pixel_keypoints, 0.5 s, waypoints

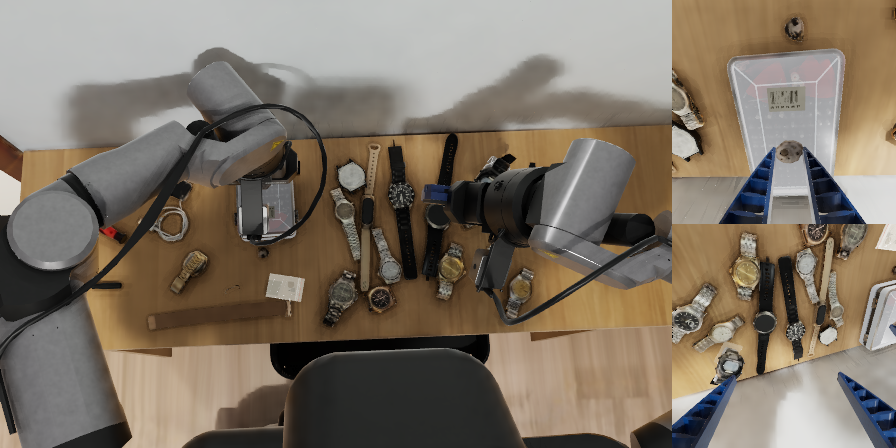R 178 -34 907, -24 -4 97, -97 -10 -24, 100. L -119 -74 1032, 0 23 97, -100 4 -1, 25. Camera 1050, 0 -24 -97

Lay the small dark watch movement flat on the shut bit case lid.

R664465500662471500583458499 L419397500411435500444433500
